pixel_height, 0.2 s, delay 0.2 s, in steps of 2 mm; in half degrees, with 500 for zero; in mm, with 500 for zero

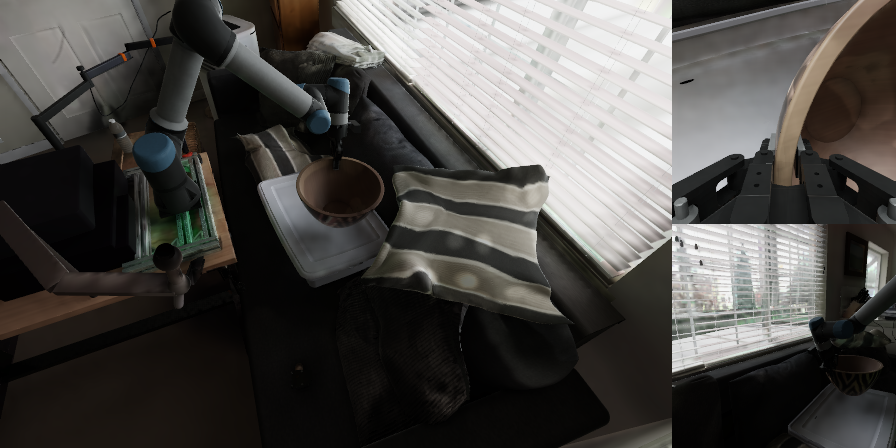R -9 820 997, -5 93 -35, 20 -34 -92, 13. Camera 1180, -1 76 65, 100 1 0

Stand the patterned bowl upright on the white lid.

R336171173499508499487
